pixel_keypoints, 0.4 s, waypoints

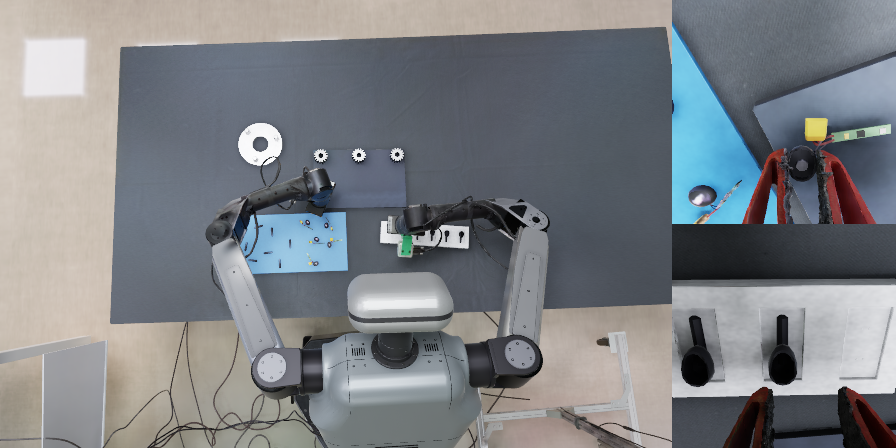R 197 9 1443, -4 11 99, -100 -7 -3, 27. L -41 -65 1475, 1 15 99, 39 -91 14, 12. Camera 1482, 0 -13 -99

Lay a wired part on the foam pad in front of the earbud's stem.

R573501501576508501558507502 L485454501487461501484470502
